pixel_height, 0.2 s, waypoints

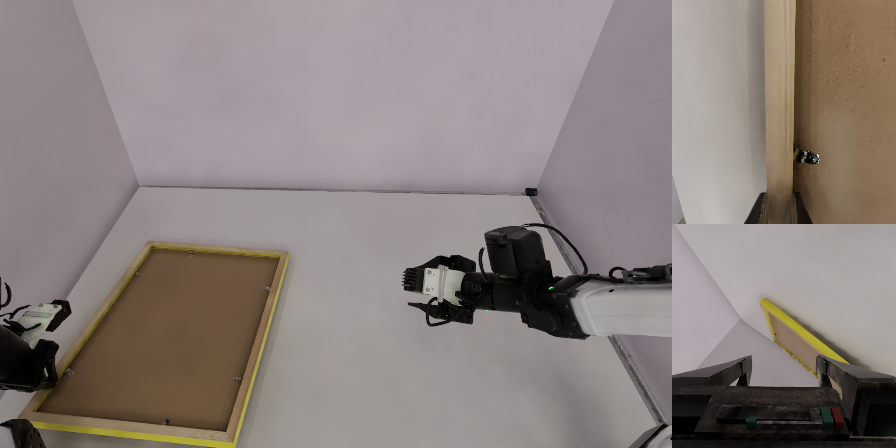R 149 545 465, -71 51 48, -12 60 -79, 52. L -460 628 335, 2 98 18, 100 0 -9, 15. Camera 688, 1 65 76, 100 -1 0

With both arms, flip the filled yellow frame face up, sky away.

R397282147515494507501 L041372081493499500485
